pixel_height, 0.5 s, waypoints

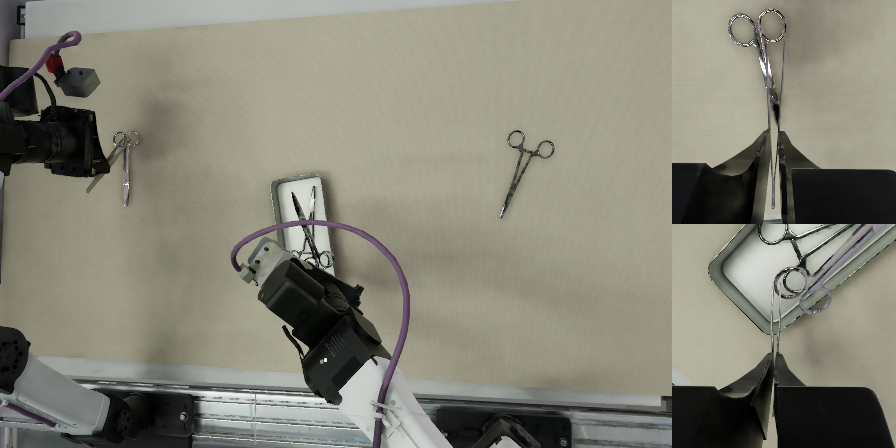R -149 779 -82, -37 90 23, 53 0 85, 4. L -535 775 123, 3 98 18, 99 0 -14, 9. Camera 865, -18 98 3, 98 18 0

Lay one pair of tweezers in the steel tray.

R322291089502497504496 L100163092502500500499
